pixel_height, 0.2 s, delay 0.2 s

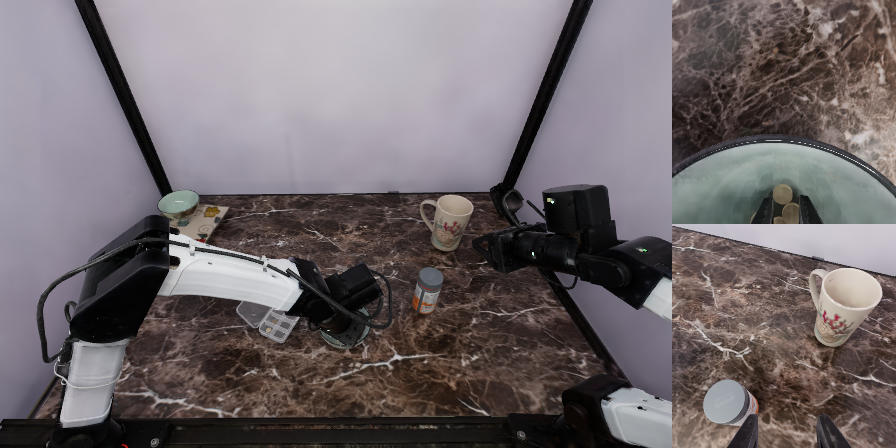R 288 437 455, -31 57 76, 93 1 37, 37. L 20 625 387, 24 90 35, 83 0 -56, 17. Camera 655, -1 65 76, 100 1 0

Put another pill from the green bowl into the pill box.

R486242218500500500499 L348326025503499499501
